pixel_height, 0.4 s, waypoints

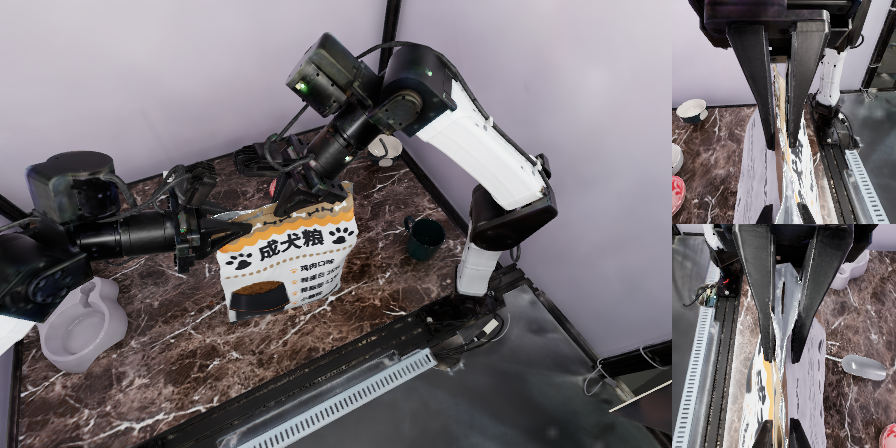R -76 383 283, -66 69 -29, -43 -3 90, 12. L -132 393 258, 88 34 34, 37 -1 -93, 15. Camera 779, 1 83 55, 100 -1 0

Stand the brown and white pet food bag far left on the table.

R281210393497500499533 L239213406510498497485
